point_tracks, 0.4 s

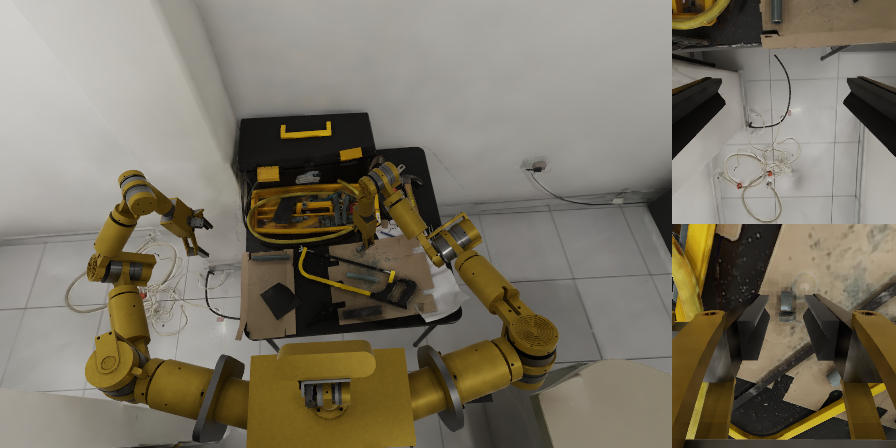R 97 70 1428, 2 47 88, 52 75 -41, 28. L -423 61 1286, 22 44 87, 3 89 -46, 90. Camera 1358, -1 -46 -89
0: (363.8, 228.1, 1.322)
1: (358.8, 238.0, 1.438)
2: (366.0, 248.1, 1.418)
10: (189.0, 226.6, 1.182)
11: (207.0, 257.7, 1.261)
12: (210.9, 227.7, 1.312)

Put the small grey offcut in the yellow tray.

0: (363.5, 228.6, 1.325)
1: (358.6, 238.2, 1.442)
2: (365.9, 248.7, 1.421)
10: (190.0, 226.9, 1.184)
11: (207.7, 258.1, 1.262)
12: (211.8, 227.8, 1.313)
